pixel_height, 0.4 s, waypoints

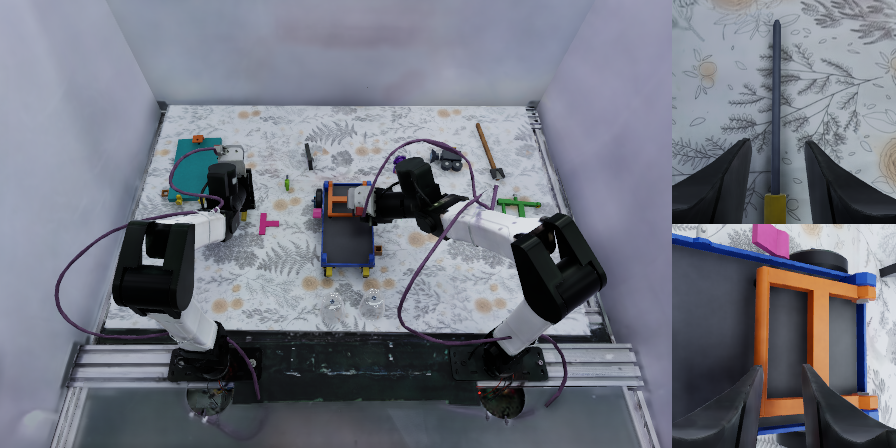R 44 825 523, -83 49 27, 0 -48 87, 21. L -248 880 609, -2 53 85, 100 0 3, 29. Camera 937, -1 86 50, 100 1 0

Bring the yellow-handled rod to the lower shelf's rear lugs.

R358208113500500500501 L243192044499500500501
